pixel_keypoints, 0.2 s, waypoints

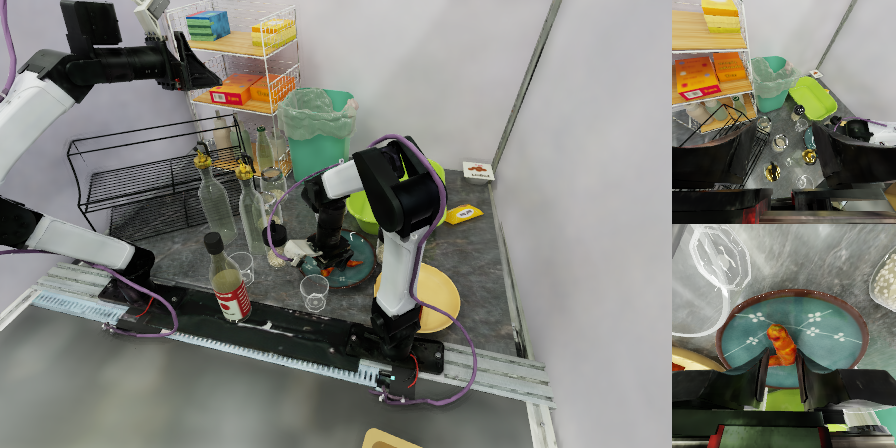R -5 102 863, -12 81 58, -66 -50 56, 41. L -276 -309 706, 70 -36 61, 71 32 -62, 84. Camera 682, 0 -73 -68

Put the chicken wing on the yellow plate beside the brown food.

R505484460506553465493535462 L312292500
